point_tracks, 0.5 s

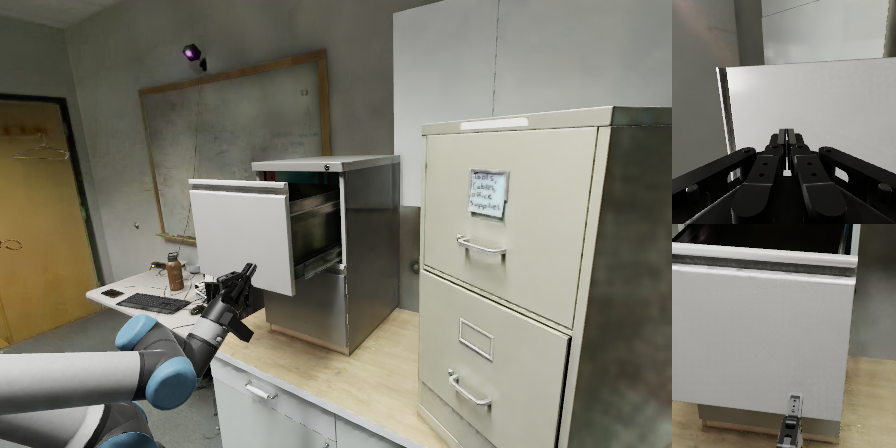R -218 116 878, 39 -75 53, 33 66 68, 1. Camera 739, -4 -97 -23
0: (222.7, 312.0, 0.814)
1: (247.5, 267.6, 0.871)
2: (251.7, 272.4, 0.886)

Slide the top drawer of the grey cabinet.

0: (213.5, 317.0, 0.828)
1: (243.8, 276.4, 0.889)
2: (247.4, 281.4, 0.901)
